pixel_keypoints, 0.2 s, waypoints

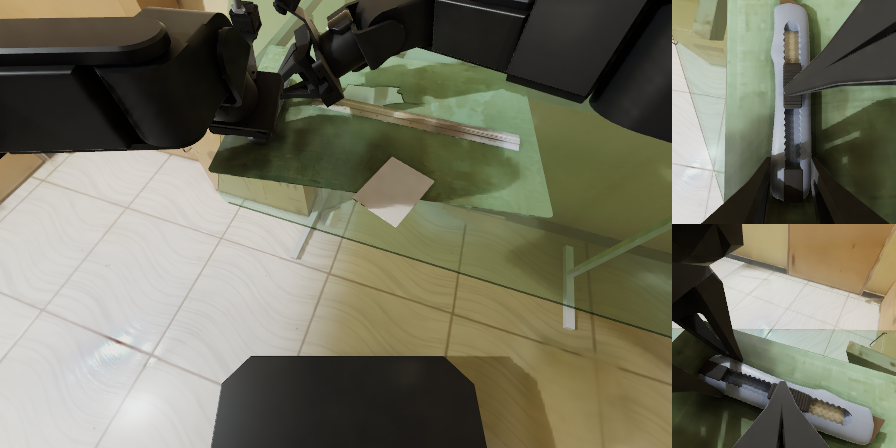R -89 -193 437, -87 37 34, -17 -85 50, 0. L -107 -136 419, 8 5 100, 99 14 -9, 30. Base. Camera 312, 0 -50 -87

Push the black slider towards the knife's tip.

R512229513442304515441291514 L384287496431355500417352494 B500500500
